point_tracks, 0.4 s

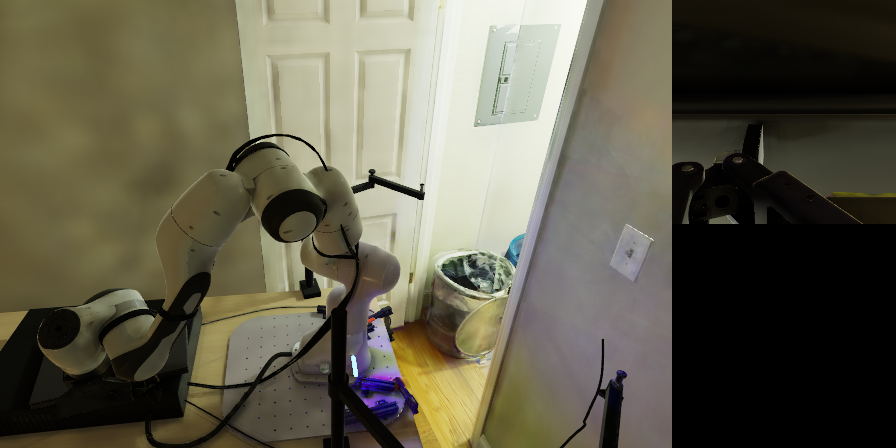R -526 364 1022, -16 54 83, -95 15 -28, 83. Camera 954, 0 -86 -52
0: (96.7, 365.4, 0.923)
1: (135.3, 374.0, 1.037)
2: (87.1, 384.9, 1.007)

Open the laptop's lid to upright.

0: (95.3, 380.4, 0.902)
1: (135.7, 386.9, 1.016)
2: (86.5, 398.5, 0.988)
